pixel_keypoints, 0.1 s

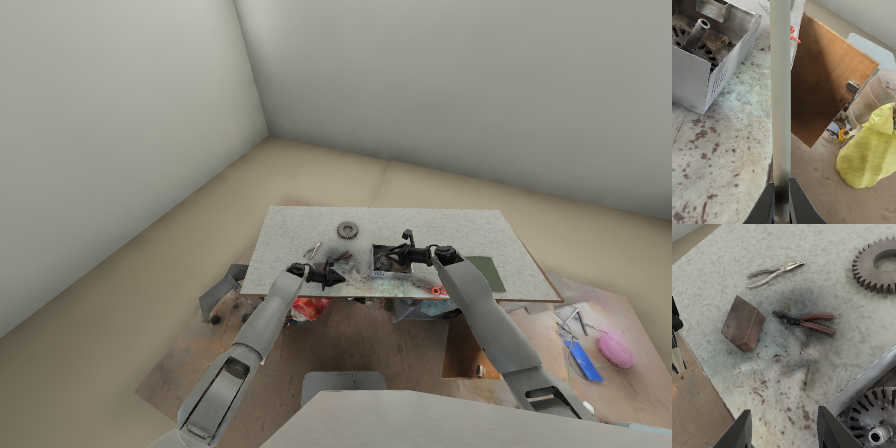R 232 125 803, -75 3 67, 62 -35 70, 33. L 31 248 840, 94 22 27, 13 49 -86, 8. Base. Camera 956, 1 -63 -77

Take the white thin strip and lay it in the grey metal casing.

R580545511549548501551540493 L485576512511581503511578490 B500500500
